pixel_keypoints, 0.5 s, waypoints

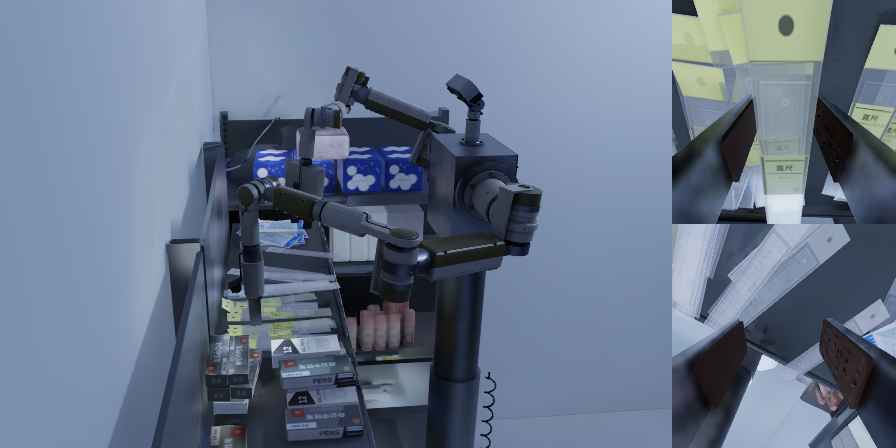R -99 -7 1916, -9 96 27, -60 -27 76, 54. L -191 217 1595, 1 94 34, -17 -34 93, 40. Camera 793, 0 -94 -34

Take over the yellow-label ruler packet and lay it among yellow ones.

R469435500474502498457490502 L417569500420632497421646504
